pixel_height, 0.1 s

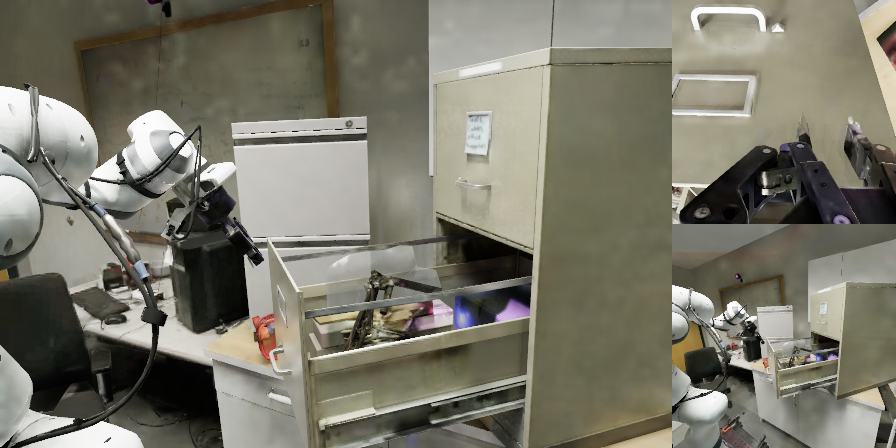R -179 277 892, 52 84 12, -26 3 97, 32. Camera 680, -1 23 97, 100 5 0

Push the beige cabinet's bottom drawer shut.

R266258401502498502499
